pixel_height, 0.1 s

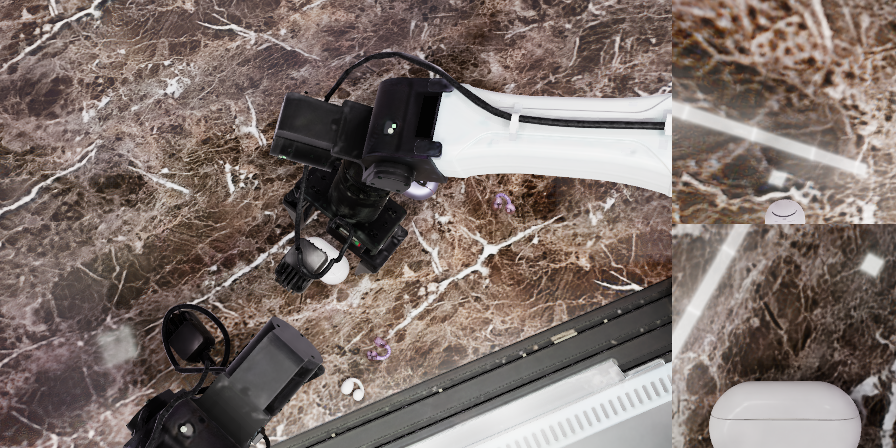R -8 706 111, -27 89 -36, -79 1 62, 82. L -88 707 -40, 6 98 18, 67 -18 72, 5. Camera 753, 0 98 19, 100 0 0

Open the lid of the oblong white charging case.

R326248034504502500501 L254387040491504507495
